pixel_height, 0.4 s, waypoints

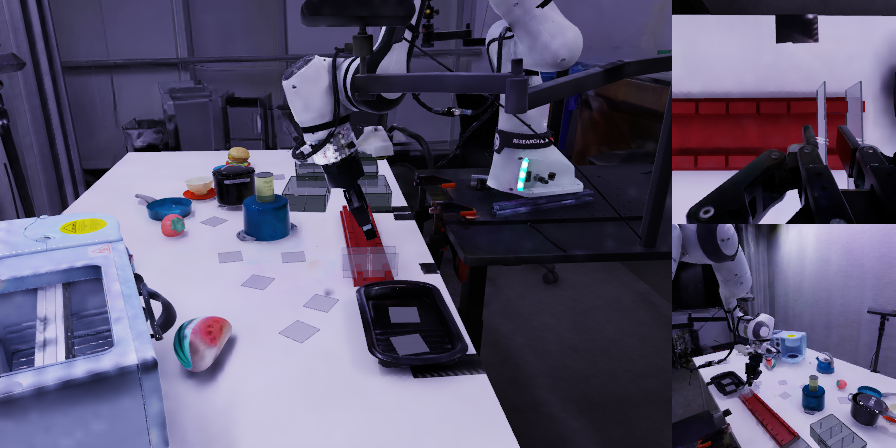R 64 438 1028, 38 92 3, 6 0 -100, 22. Camera 534, 0 38 92, 100 0 0

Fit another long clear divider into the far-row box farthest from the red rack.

R368237085500500500499
